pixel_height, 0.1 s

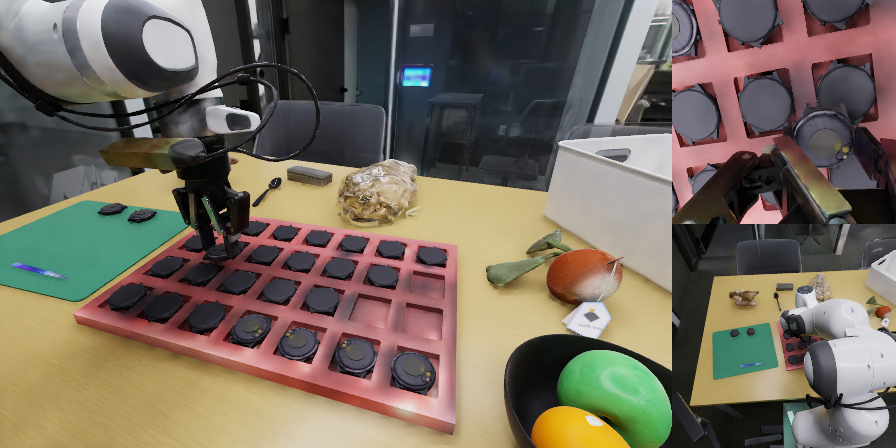R -186 273 444, 5 99 -11, -87 10 48, 46. Camera 330, -1 47 88, 100 2 0

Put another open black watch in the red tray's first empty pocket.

R237253061499494499460
